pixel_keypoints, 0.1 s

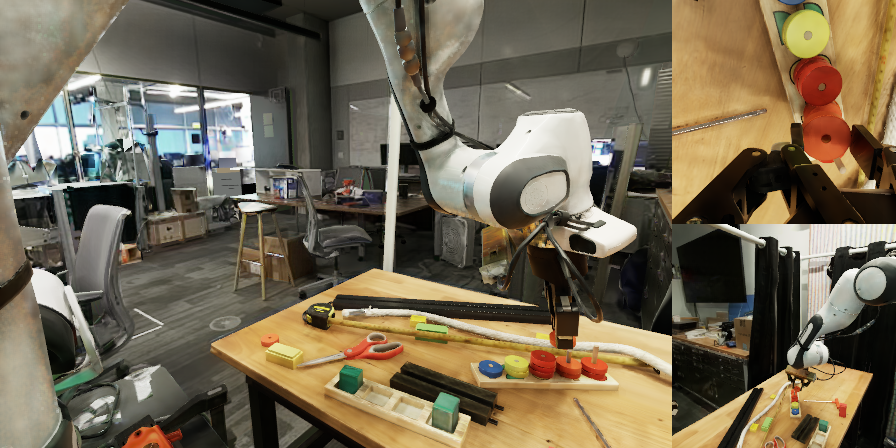R 353 172 577, 23 92 32, 34 -38 86, 35. Camera 387, -2 -98 -20

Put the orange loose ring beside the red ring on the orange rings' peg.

R724573513730676539727664487
